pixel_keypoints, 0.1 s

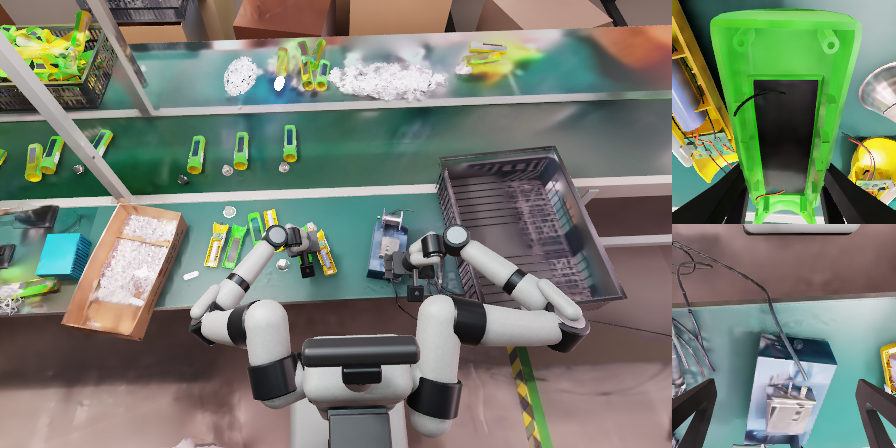R 195 147 1194, -11 48 87, -99 -3 -11, 89. L -109 81 1375, -4 24 97, -98 19 -9, 41. Camera 1303, -1 -48 -87

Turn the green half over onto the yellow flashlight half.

R577548502579574504547571499 L463522489465534492470532488
